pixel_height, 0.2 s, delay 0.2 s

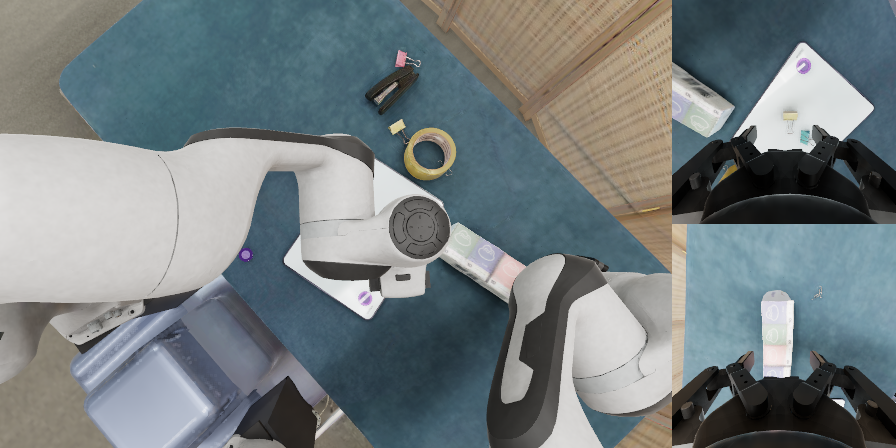R 371 704 -50, 0 100 1, -53 0 -85, 85. L 92 753 43, 0 100 0, -100 0 -7, 85. Camera 841, 0 99 11, 100 0 0

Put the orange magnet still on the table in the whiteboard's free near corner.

R547295137500500500501 L381241093500502501499
